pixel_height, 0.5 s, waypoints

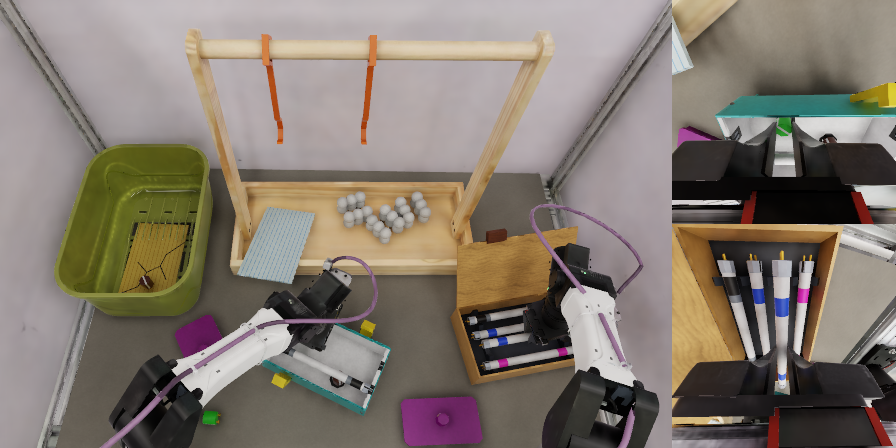R 415 959 298, 26 97 -1, 17 -5 -98, 15. L -40 977 302, 13 93 34, 90 3 -43, 24. Camera 1050, 1 86 50, 100 -1 0

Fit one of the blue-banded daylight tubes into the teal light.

R534335092500500500485 L313338070497514498476
